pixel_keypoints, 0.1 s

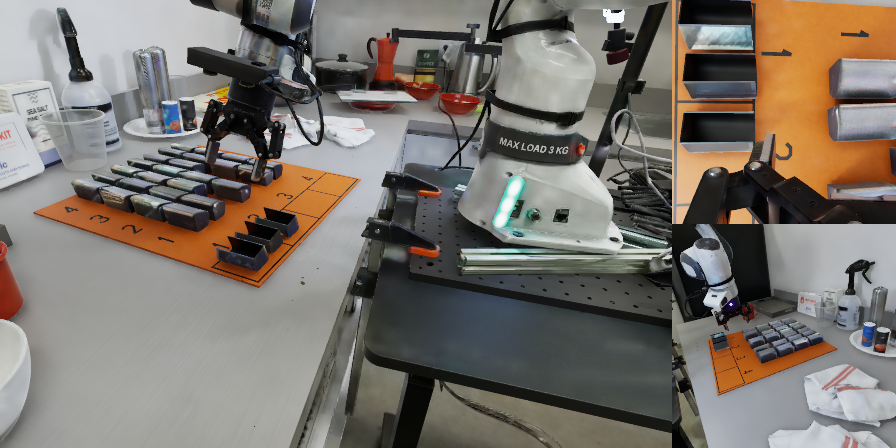R -177 -88 654, -31 93 21, -90 -36 26, 87. Camera 350, 5 -87 -50

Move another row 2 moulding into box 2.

R392317506409435543356403537
